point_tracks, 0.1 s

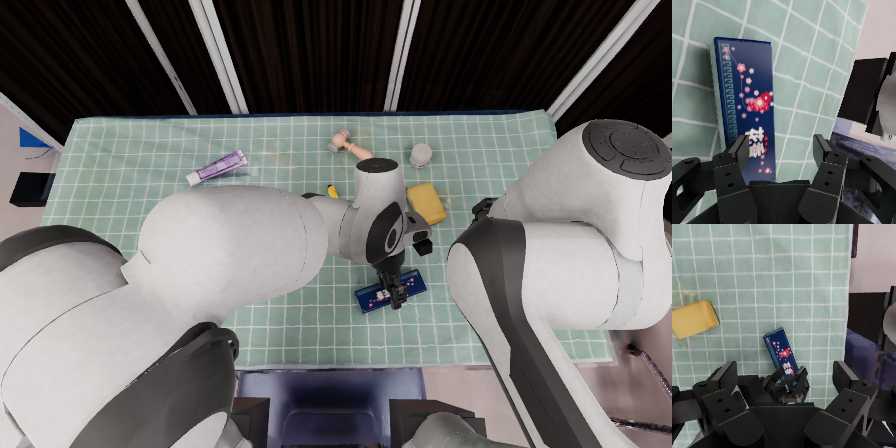R 232 59 597, -1 37 93, 1 93 -37, 85. L 119 152 800, 16 76 63, 29 57 -77, 57. Camera 880, 0 -37 -93
0: (510.0, 234.7, 0.485)
1: (472.1, 229.9, 0.616)
2: (481.7, 291.3, 0.577)
10: (386.2, 254.3, 0.725)
11: (397.3, 305.8, 0.771)
12: (383.2, 280.8, 0.830)

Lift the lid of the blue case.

10: (386.5, 255.5, 0.733)
11: (398.2, 306.2, 0.778)
12: (384.0, 281.5, 0.837)
